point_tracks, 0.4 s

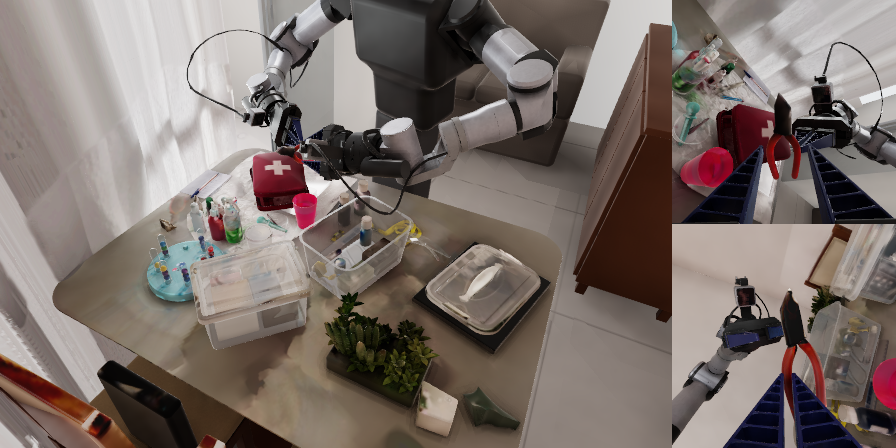R -92 -202 1162, 35 59 -72, -32 80 50, 10. L -71 -171 1083, -77 -13 63, 8 -99 -10, 46. Camera 818, 1 -77 -64
0: (286.7, 123.3, 1.249)
1: (301.4, 138.6, 1.154)
2: (298.0, 149.2, 1.169)
10: (345.7, 152.8, 1.008)
11: (306.9, 137.3, 1.080)
12: (304.7, 165.3, 1.086)

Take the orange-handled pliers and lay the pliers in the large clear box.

0: (286.6, 123.3, 1.249)
1: (300.8, 140.4, 1.157)
2: (298.5, 147.4, 1.167)
10: (336.5, 153.7, 1.026)
11: (298.6, 138.4, 1.097)
12: (297.0, 166.4, 1.104)
